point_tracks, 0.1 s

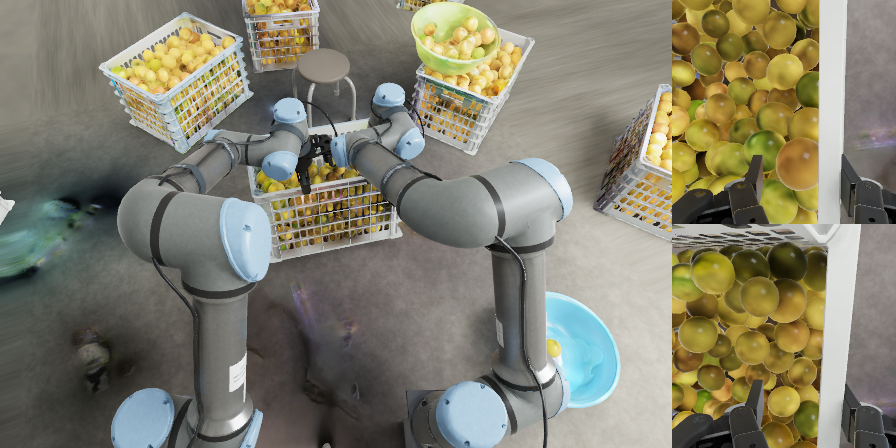R 101 -157 1252, -11 54 84, 23 83 -51, 50. L -95 -121 1222, 6 49 87, 23 84 -49, 51. Camera 1331, 1 -54 -84
0: (375.3, 147.4, 1.152)
1: (365.2, 165.7, 1.270)
2: (371.1, 182.8, 1.234)
10: (299.5, 160.0, 1.117)
11: (307.2, 193.9, 1.205)
12: (302.8, 175.5, 1.239)

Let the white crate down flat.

0: (376.5, 151.7, 1.146)
1: (365.8, 167.8, 1.266)
2: (371.7, 185.8, 1.233)
10: (300.8, 164.5, 1.113)
11: (308.0, 196.9, 1.204)
12: (303.7, 178.0, 1.236)
